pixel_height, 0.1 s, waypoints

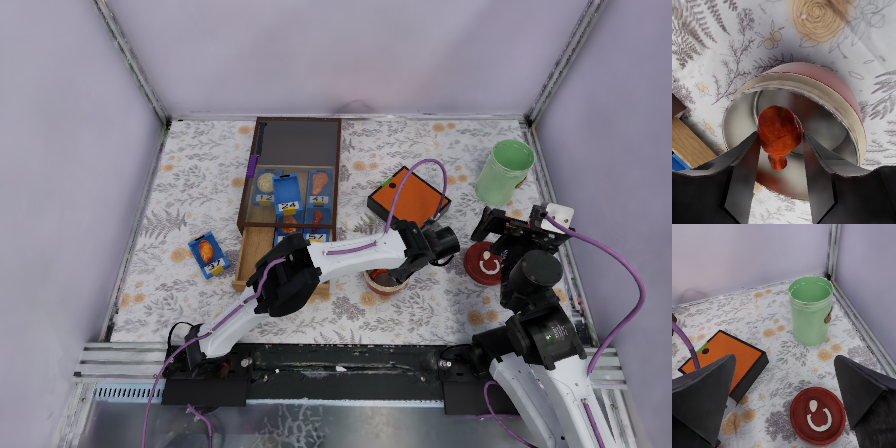R 321 675 395, 23 3 97, 97 10 -24, 87. L 109 914 402, 0 89 45, 66 34 -67, 37. Camera 966, -2 87 49, 100 2 0

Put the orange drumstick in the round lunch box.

R511216292500500500500 L386268036494499502495
